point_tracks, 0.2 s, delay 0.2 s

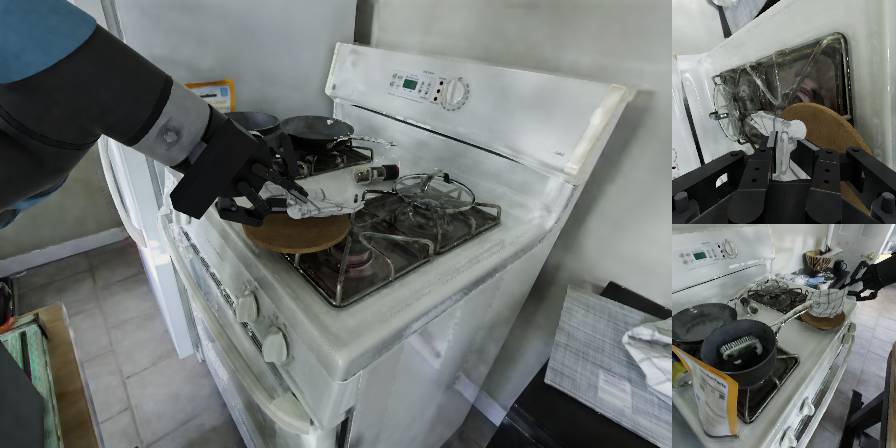R -60 -35 440, 57 35 74, -65 74 15, 12. Camera 341, 6 -84 -53
0: (216.8, 152.4, 0.352)
1: (299.3, 189.2, 0.438)
2: (284.2, 207.3, 0.443)

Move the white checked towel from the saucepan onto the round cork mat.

0: (221.4, 173.8, 0.366)
1: (288.2, 221.6, 0.454)
2: (277.8, 231.5, 0.454)
